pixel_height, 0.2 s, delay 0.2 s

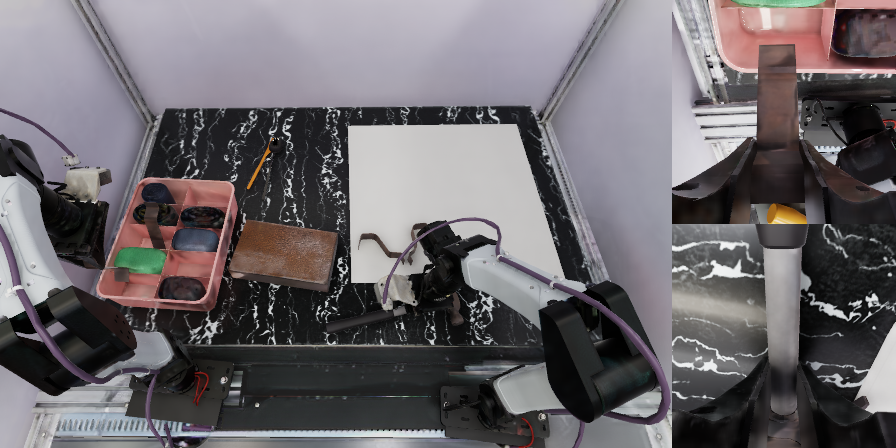R 178 835 285, -33 94 -5, -22 -2 98, 17. L -443 633 304, 0 99 15, 100 1 -7, 29. Camera 852, -1 86 51, 100 1 0

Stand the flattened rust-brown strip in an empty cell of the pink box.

R423305017500500500535 L102260183485499503471
